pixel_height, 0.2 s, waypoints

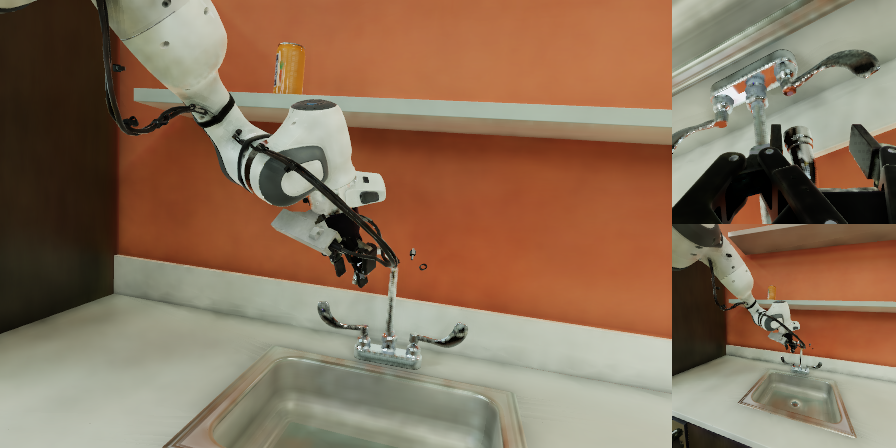R 46 221 833, 25 88 41, -72 -12 69, 50. Camera 402, 1 15 99, 100 -7 0

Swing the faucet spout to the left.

R350275177501515504499
